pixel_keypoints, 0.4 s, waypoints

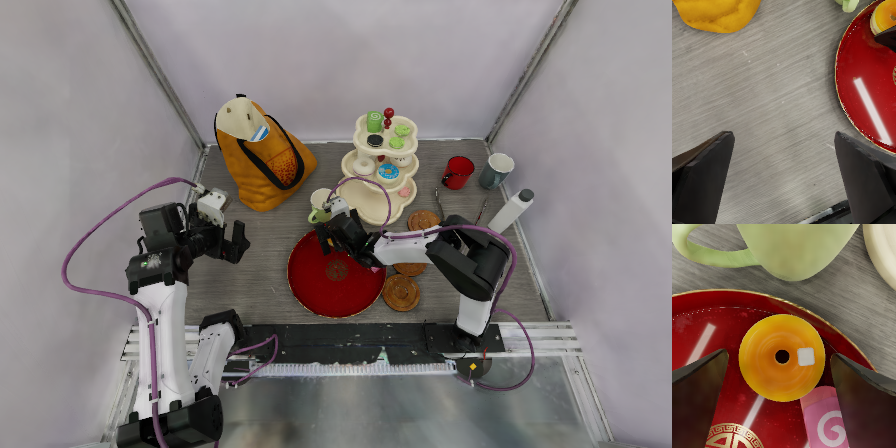R 0 35 917, -36 -31 88, 89 -41 21, 82. L -260 30 720, 34 -33 88, 91 35 -22, 82. Camera 854, -2 -50 -87

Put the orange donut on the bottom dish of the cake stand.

R515538503485527501515506503 L360548500415530499379506501
